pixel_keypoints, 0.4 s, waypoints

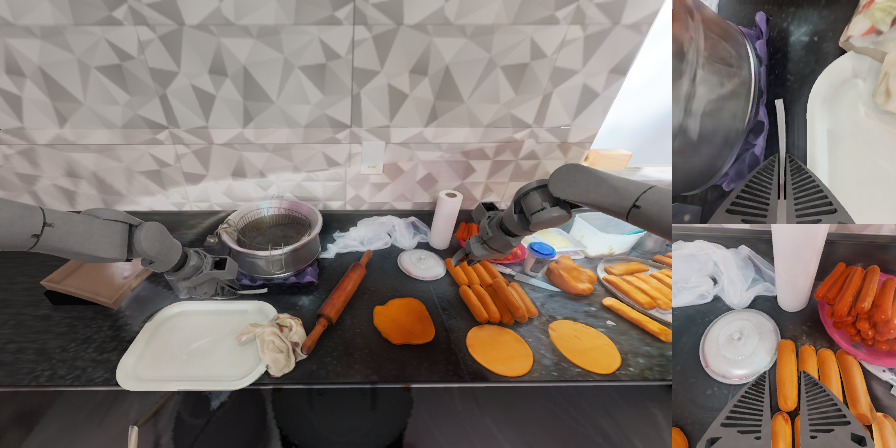R 384 117 821, -4 47 88, 100 -6 8, 38. L -292 196 790, 22 49 85, 3 86 -50, 7. Base. Camera 620, 0 -84 -55

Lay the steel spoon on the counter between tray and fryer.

R646536504615561503636558504 L376581502400610497401590506 B500500500
